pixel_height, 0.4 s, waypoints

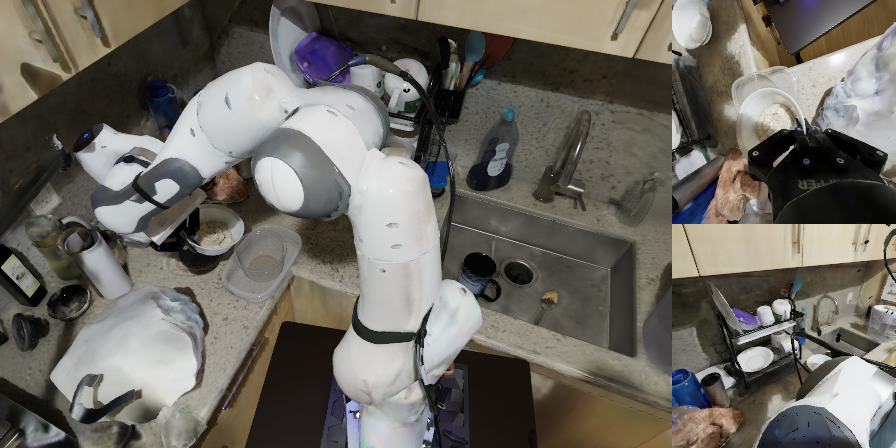R -333 805 637, 29 95 5, -60 23 -76, 8. Camera 997, -1 75 66, 100 1 0

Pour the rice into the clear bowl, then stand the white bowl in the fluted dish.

R194243199500499502492
